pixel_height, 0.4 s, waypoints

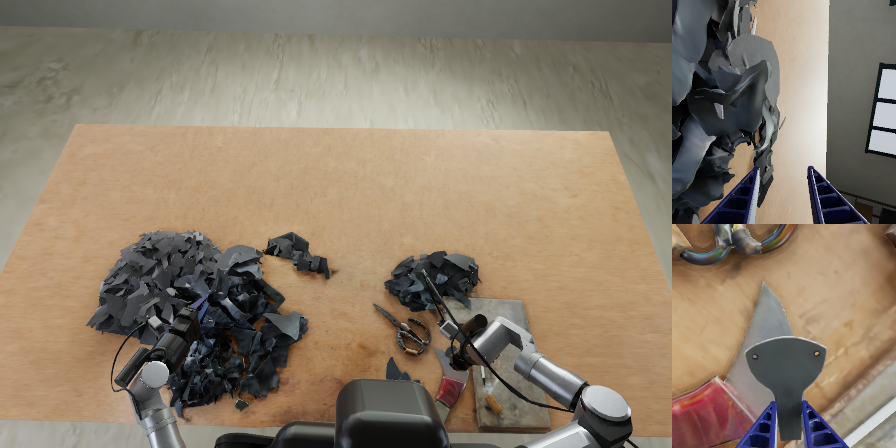R 380 1266 227, -7 100 7, 76 1 65, 18. L -405 1148 371, 20 41 89, 9 -91 40, 33. Camera 1333, 0 87 49, 100 0 0

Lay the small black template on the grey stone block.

R498353072501545499486 L205302185500500500501
